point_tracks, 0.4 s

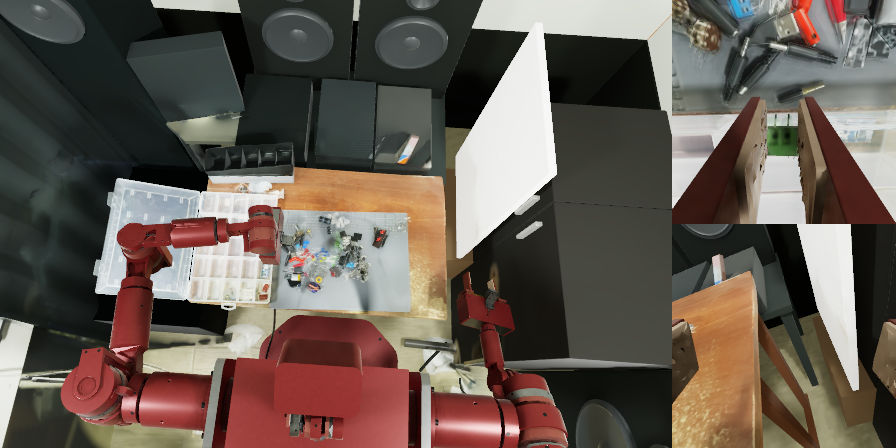R 402 161 1221, 6 -76 65, 92 28 25, 74. L -172 67 1271, 1 33 94, -6 94 -33, 11. Camera 1311, 1 -32 -95
0: (486.2, 319.7, 1.144)
1: (464.8, 277.0, 1.209)
2: (492.9, 285.4, 1.233)
10: (271.3, 234.2, 1.157)
11: (276.9, 251.9, 1.266)
12: (278.0, 241.6, 1.276)

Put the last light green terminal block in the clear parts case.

0: (486.2, 319.7, 1.143)
1: (464.8, 277.0, 1.209)
2: (492.9, 285.4, 1.233)
10: (255.5, 228.8, 1.171)
11: (262.1, 244.5, 1.282)
12: (262.7, 238.1, 1.288)
